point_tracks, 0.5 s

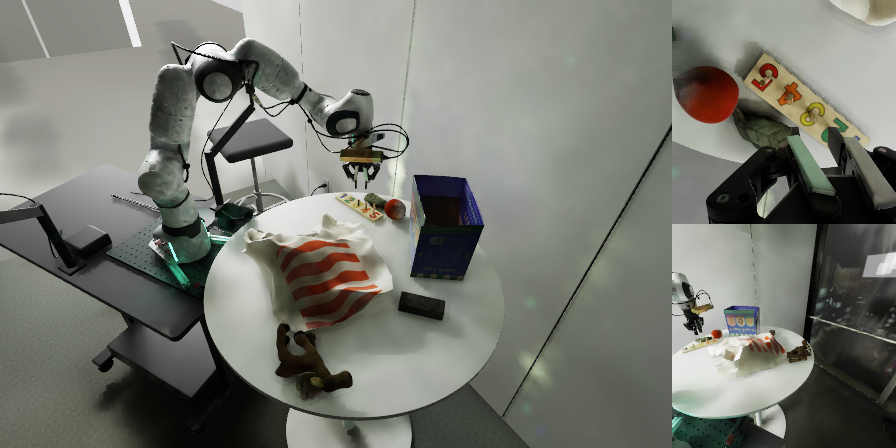R 94 -144 1401, 3 79 61, -99 -8 15, 34. Camera 857, 0 -79 -62
0: (361.6, 156.3, 1.328)
1: (368.3, 185.8, 1.397)
2: (354.0, 184.8, 1.405)

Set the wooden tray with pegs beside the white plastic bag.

0: (361.3, 156.4, 1.332)
1: (367.3, 185.9, 1.402)
2: (352.8, 184.6, 1.409)
